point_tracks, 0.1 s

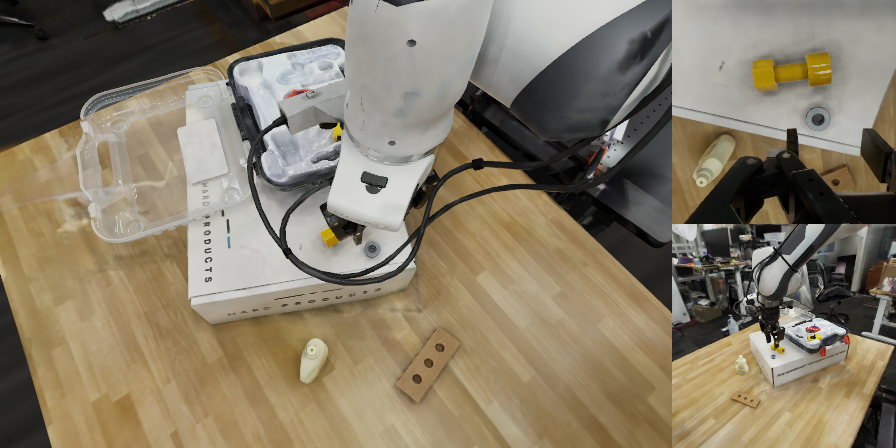R 51 5 519, 0 45 89, 91 -37 18, 48. Camera 650, 0 -45 -89
0: (384.6, 177.2, 0.412)
1: (351.3, 237.8, 0.513)
2: (397.9, 218.5, 0.525)

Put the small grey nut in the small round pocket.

0: (386.4, 178.6, 0.410)
1: (352.2, 239.2, 0.511)
2: (399.6, 221.0, 0.523)
